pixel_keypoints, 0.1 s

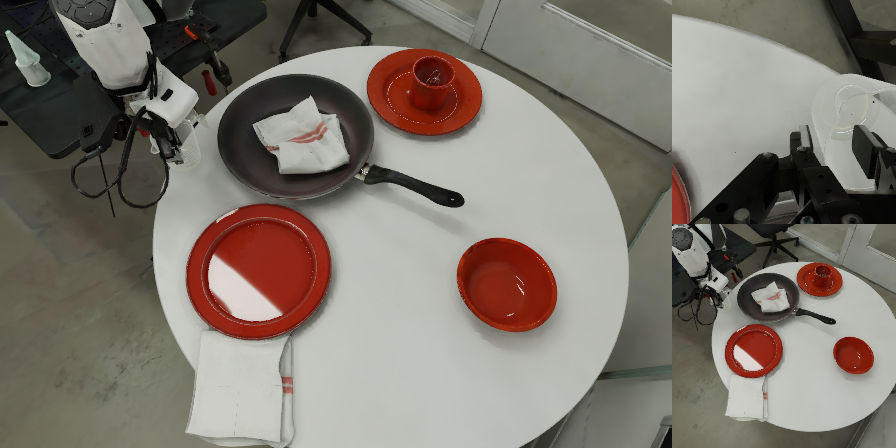R -301 -140 817, -3 37 93, -30 -89 35, 36. Camera 741, 1 -46 -89

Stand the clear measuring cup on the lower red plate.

R320337501342402508341388492
